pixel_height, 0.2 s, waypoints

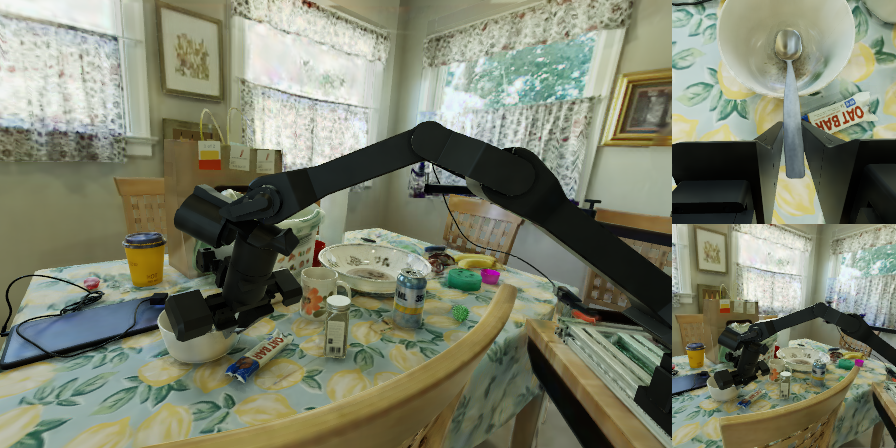R -144 274 427, -30 91 30, 72 1 69, 14. Camera 356, 1 21 98, 100 -7 0

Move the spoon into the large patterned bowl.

R232310117501500500495
